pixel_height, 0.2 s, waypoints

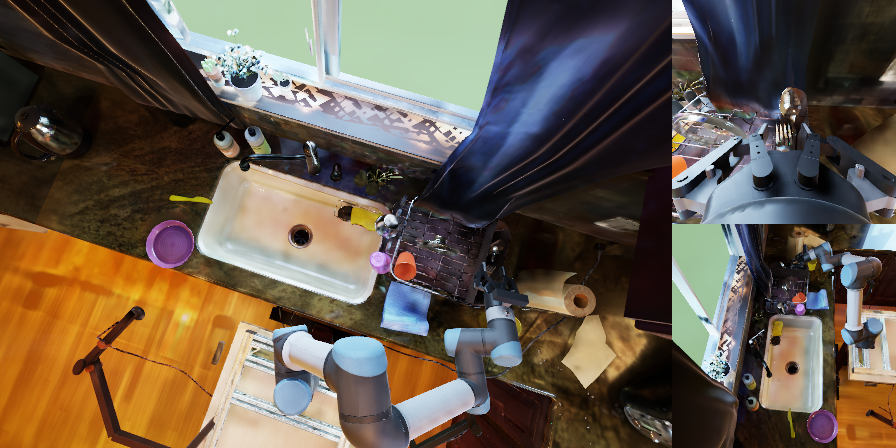R 509 1083 22, 18 55 82, 98 0 -22, 51. Camera 1271, 0 99 16, 100 0 0

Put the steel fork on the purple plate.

R492268187500500500500
